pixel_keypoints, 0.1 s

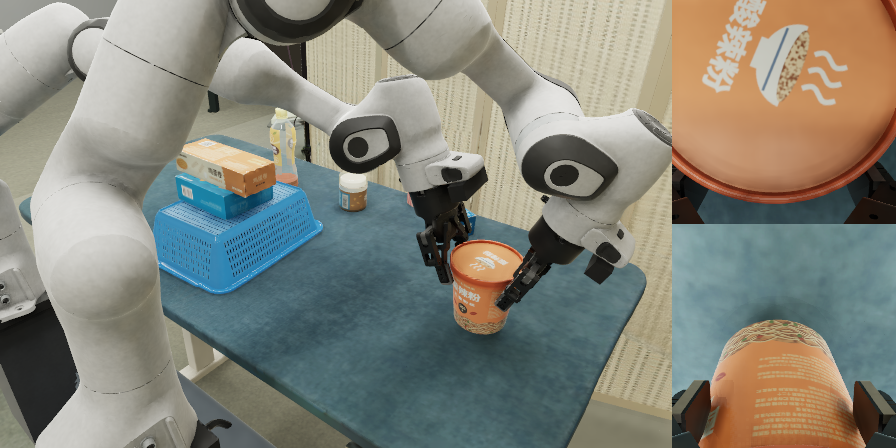R 285 108 849, -31 69 65, -56 42 -71, 73. L 204 73 890, 33 91 25, -56 40 -72, 72. Camera 626, -1 -87 -49

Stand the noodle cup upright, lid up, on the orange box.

R702514510667566510647608505 L603471484614588479636548484
